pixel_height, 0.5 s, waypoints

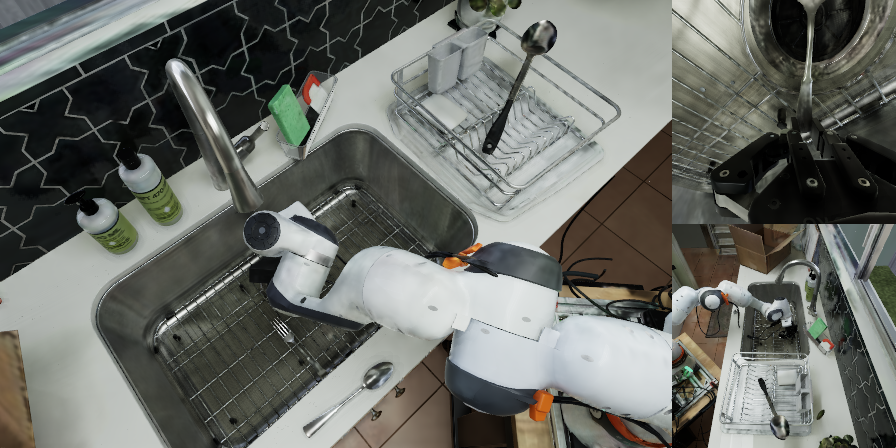R -124 998 480, 4 93 37, -100 0 10, 20. Camera 1043, 0 88 47, 100 1 0

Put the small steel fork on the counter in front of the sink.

R292229057500500499480
